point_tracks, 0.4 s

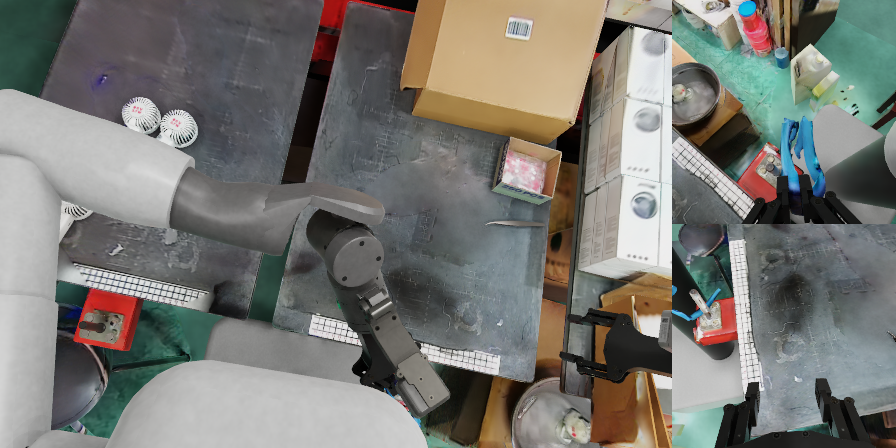R 334 161 720, -78 -9 62, 32 -91 27, 47. L 81 215 682, 29 77 57, -86 47 -20, 9. Camera 867, 9 -25 -96
0: (675.5, 359.9, 0.647)
1: (569.1, 361.8, 0.711)
2: (578.3, 315.5, 0.730)
10: (374.7, 326.6, 0.614)
11: (387.9, 391.3, 0.679)
12: (406.0, 379.8, 0.685)

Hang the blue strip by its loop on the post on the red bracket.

0: (675.7, 359.9, 0.646)
1: (569.3, 362.0, 0.711)
2: (578.4, 315.4, 0.730)
10: (383.7, 319.9, 0.656)
11: (394.0, 373.0, 0.733)
12: (405.4, 365.4, 0.737)
